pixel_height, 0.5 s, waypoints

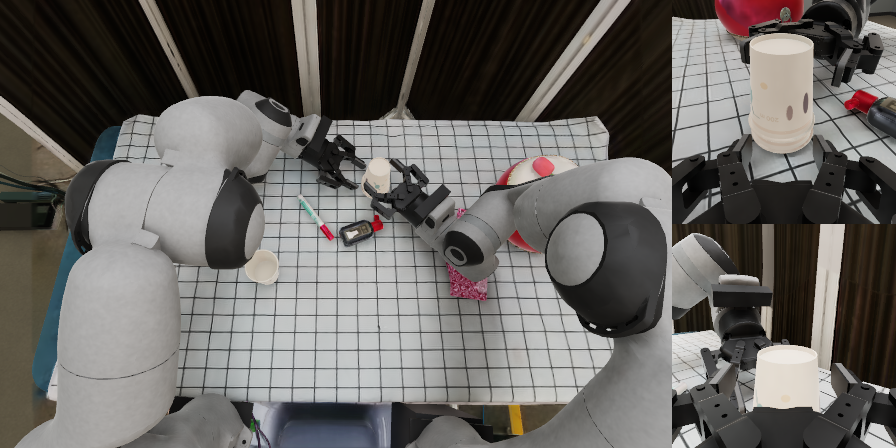R 115 770 422, -69 -2 73, 73 -1 69, 85. L 61 823 447, 84 45 -31, -34 0 -94, 55. Camera 853, 1 94 35, 100 -1 0

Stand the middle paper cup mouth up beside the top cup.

R373169071498498500499 L356175030500500500499
